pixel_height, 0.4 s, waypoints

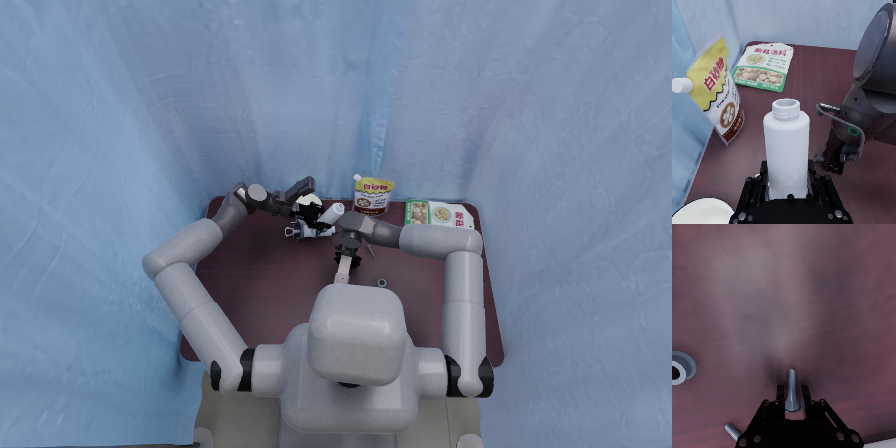R 65 1265 533, 0 100 0, -97 0 25, 18. L -5 1115 632, 85 53 2, 7 -8 -99, 43. Camera 1285, 2 88 48, 100 -2 0

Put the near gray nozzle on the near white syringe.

R347267012500501500482 L327220170500500500457
